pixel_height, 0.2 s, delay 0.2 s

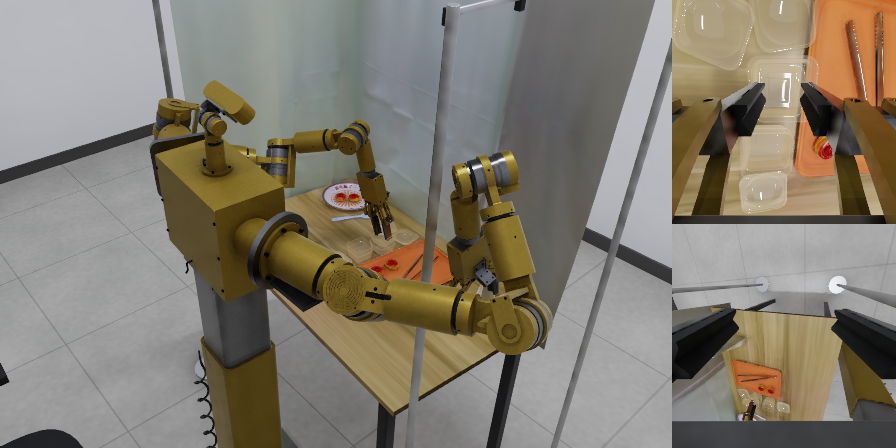R 305 948 1065, 22 96 18, -78 28 -56, 91. L 152 1217 1726, 23 97 -2, 61 -16 -78, 37. Camera 1284, 0 56 83, 100 0 0

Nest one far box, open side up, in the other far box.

R476307336 L381235062501500512502
